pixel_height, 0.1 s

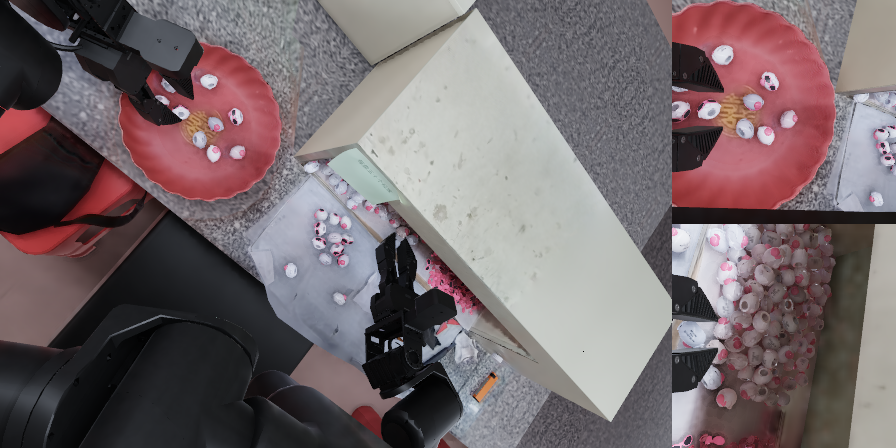R 418 713 -122, 35 66 67, 89 0 -46, 25. L 20 694 119, 43 87 -24, -48 0 -88, 34. Camera 767, 37 92 -10, 93 -38 0

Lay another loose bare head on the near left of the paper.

R397243057501500500489 L177103073500500500501
